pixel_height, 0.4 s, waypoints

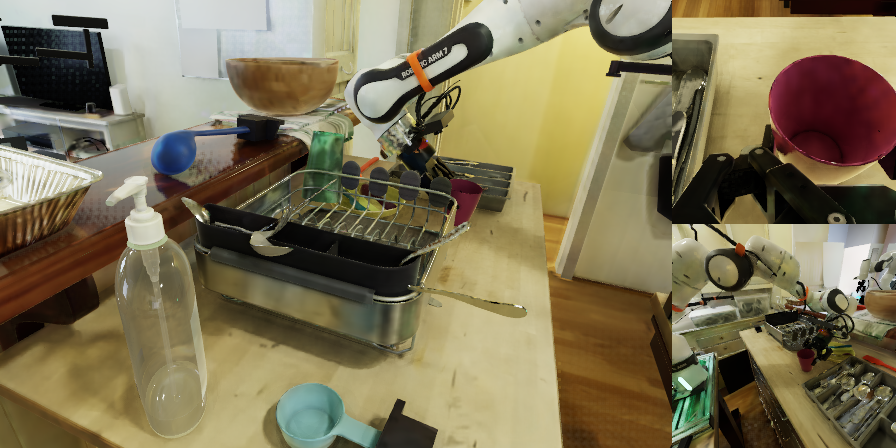R 276 340 815, 69 66 -30, -40 0 -91, 68. Camera 389, 1 44 90, 100 -3 0

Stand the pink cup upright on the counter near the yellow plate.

R457201052500501501516
